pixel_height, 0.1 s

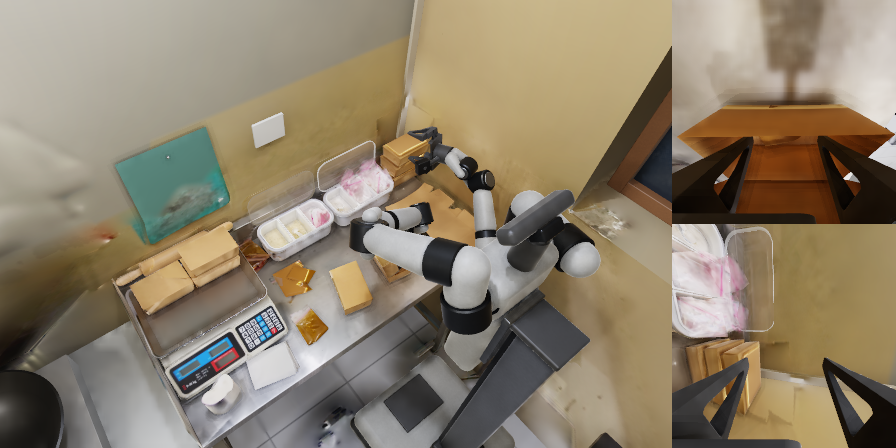R 248 987 1112, -78 22 59, -13 -97 19, 89. L 183 1217 832, -15 98 -9, 44 -1 -90, 78. Camera 1251, 0 78 63, 100 -1 0

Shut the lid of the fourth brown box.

R412146265500500500501 L391259035501500500499
